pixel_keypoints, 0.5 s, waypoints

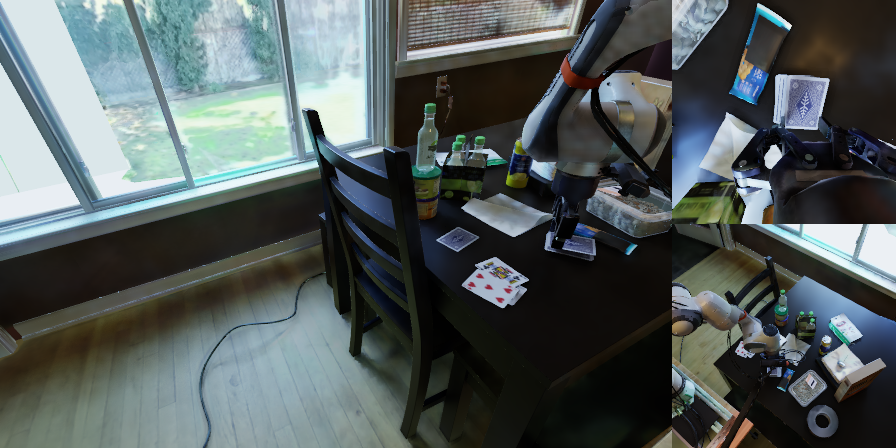R 499 31 738, 8 84 53, -44 51 -74, 61. Camera 492, -7 -83 -55

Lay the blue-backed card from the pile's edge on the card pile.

R735452509717509505719534515
